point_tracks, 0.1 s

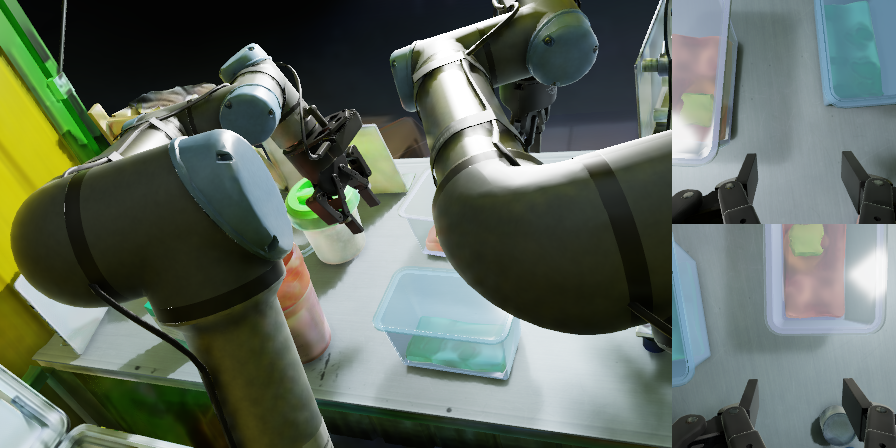R 283 -94 1030, 17 70 69, 49 -67 56, 61. L 47 -14 1122, 60 71 36, -43 67 -60, 60. Camera 866, -32 -73 -60
0: (527.8, 93.9, 0.947)
1: (516.7, 178.1, 1.008)
2: (535.0, 144.7, 1.053)
10: (320.1, 160.5, 1.079)
11: (355.0, 232.4, 1.098)
12: (375.1, 199.5, 1.146)

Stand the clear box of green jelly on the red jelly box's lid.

0: (527.9, 94.0, 0.947)
1: (516.9, 178.1, 1.008)
2: (535.0, 144.9, 1.053)
10: (317.6, 194.2, 1.047)
11: (354.2, 267.2, 1.067)
12: (373.7, 231.8, 1.117)
